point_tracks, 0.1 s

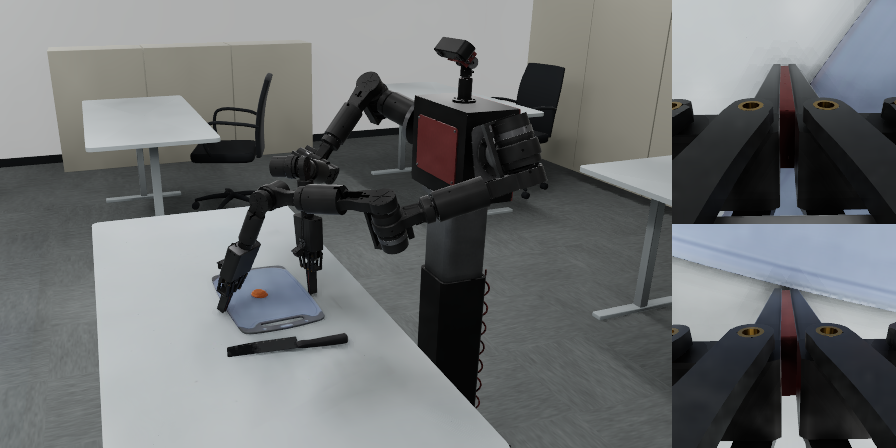R -69 187 1925, 5 96 27, -57 -19 80, 0. L -311 226 1817, -35 78 52, 51 -30 80, 0. Camera 854, 0 -94 -34
0: (309.8, 248.9, 1.893)
1: (314.3, 289.1, 1.917)
2: (310.5, 287.2, 1.933)
10: (234.6, 273.7, 1.755)
11: (225.1, 304.7, 1.825)
12: (220.4, 307.6, 1.809)

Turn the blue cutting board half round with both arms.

0: (312.4, 249.2, 1.893)
1: (316.5, 289.6, 1.916)
2: (312.8, 287.7, 1.932)
10: (231.4, 273.0, 1.754)
11: (222.5, 304.1, 1.824)
12: (217.8, 307.1, 1.808)
